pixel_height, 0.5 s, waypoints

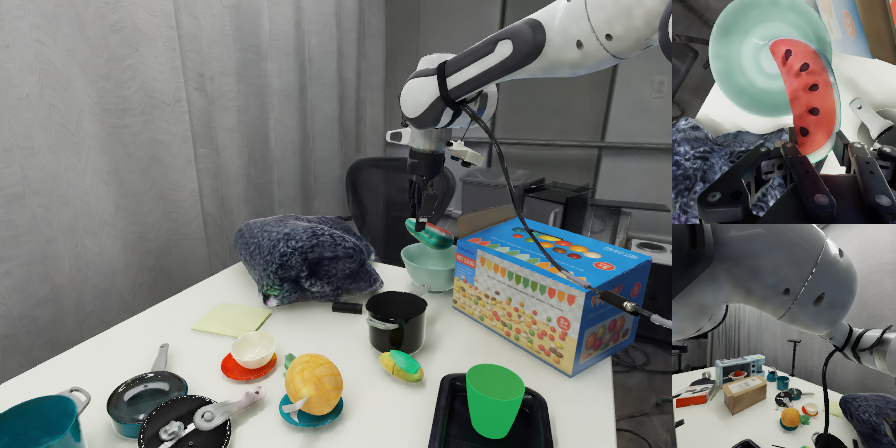R 175 293 864, -7 100 3, 8 3 -100, 38. Camera 479, -1 32 95, 100 2 0

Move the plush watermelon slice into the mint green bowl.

R425225173500473492462
